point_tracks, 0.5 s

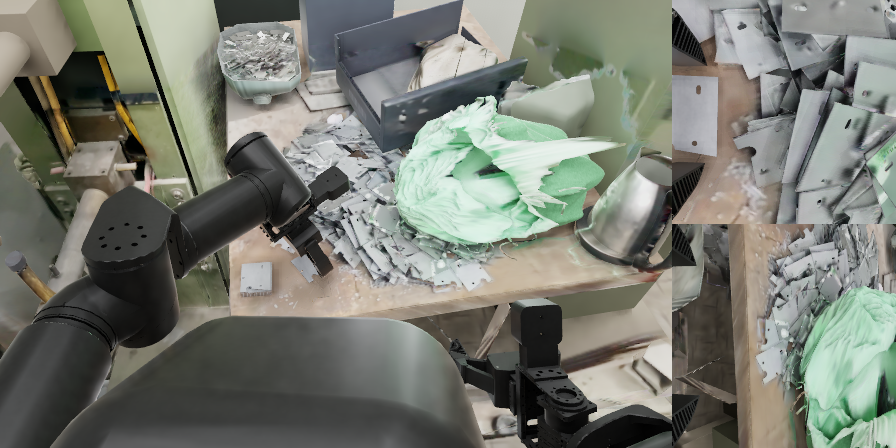R 230 176 730, -7 -20 98, 99 -10 5, 94. L -45 76 975, 22 53 82, 60 59 -54, 77. Camera 787, -2 -66 -75
0: (520.8, 378.7, 0.613)
1: (449.0, 342.7, 0.727)
2: (521.5, 334.1, 0.733)
10: (297.7, 230.9, 0.876)
11: (328.2, 276.3, 0.949)
12: (301.0, 246.2, 1.001)

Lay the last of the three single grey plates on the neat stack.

10: (298.7, 232.7, 0.879)
11: (326.6, 275.6, 0.956)
12: (303.6, 249.7, 1.000)
